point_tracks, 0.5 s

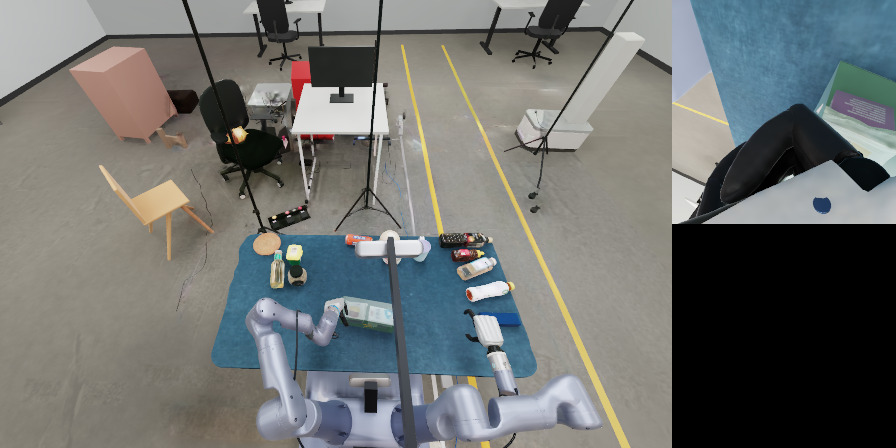R 506 389 1076, -44 19 88, -3 -98 20, 70, tips -23 85 129, -37 143 142, -32 79 89, -45 82 71, -59 81 57. L 46 403 1181, 52 74 42, 0 -49 87, 55, tips -2 88 128, 14 135 146, 18 81 91, 33 83 75, 50 82 65. Camera 1285, -3 -63 -77
0: (496.4, 329.1, 0.970)
1: (468.5, 337.1, 1.067)
2: (465.7, 312.6, 1.084)
3: (-0.023, 0.085, 0.129)
4: (-0.037, 0.143, 0.142)
5: (-0.032, 0.079, 0.089)
6: (-0.045, 0.082, 0.071)
7: (-0.059, 0.081, 0.057)
10: (331.9, 301.3, 1.131)
11: (346.6, 312.4, 1.214)
12: (347.2, 326.3, 1.149)
13: (-0.002, 0.088, 0.128)
14: (0.014, 0.135, 0.146)
15: (0.018, 0.081, 0.091)
16: (0.033, 0.083, 0.075)
17: (0.050, 0.082, 0.065)

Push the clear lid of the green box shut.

0: (496.4, 329.2, 0.970)
1: (468.5, 337.7, 1.066)
2: (465.6, 312.2, 1.085)
10: (330.0, 299.9, 1.116)
11: (344.9, 307.7, 1.215)
12: (345.6, 329.1, 1.116)
13: (-0.002, 0.084, 0.132)
14: (0.013, 0.143, 0.146)
